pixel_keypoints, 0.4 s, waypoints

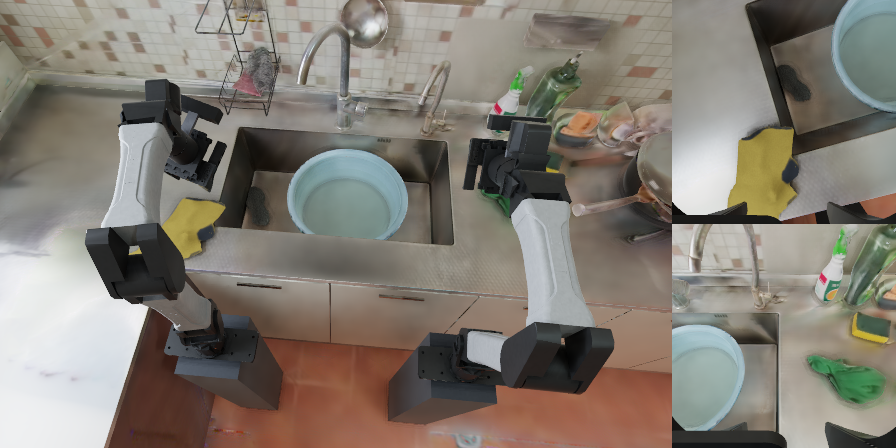R 318 -91 856, 8 -33 94, 100 8 -6, 73. L -314 -91 890, 5 15 99, 93 36 -10, 74. Camera 933, 1 -49 -87

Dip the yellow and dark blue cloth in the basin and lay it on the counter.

L312452553348512522318483539
